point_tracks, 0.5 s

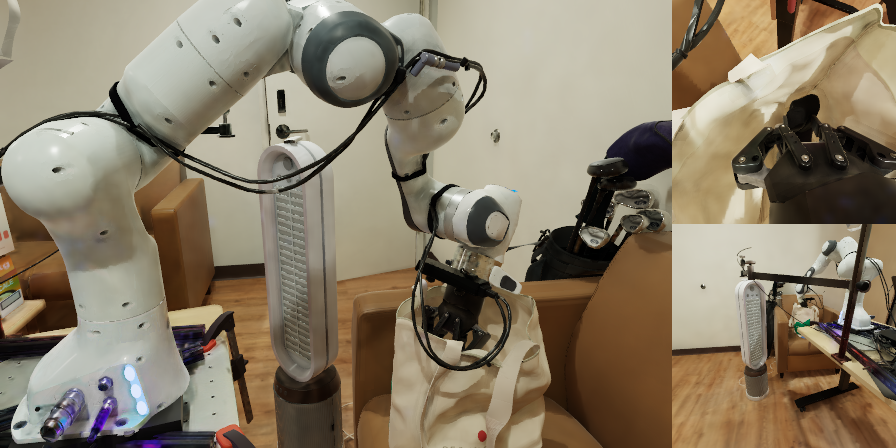R 194 262 867, -37 93 -1, -63 -23 74, 44. Camera 507, -3 -96 -29
0: (462.3, 303.8, 0.868)
1: (453.1, 371.4, 0.843)
2: (426.0, 355.7, 0.891)

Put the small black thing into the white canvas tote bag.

0: (466.6, 289.6, 0.861)
1: (457.3, 357.3, 0.836)
2: (430.1, 342.4, 0.883)
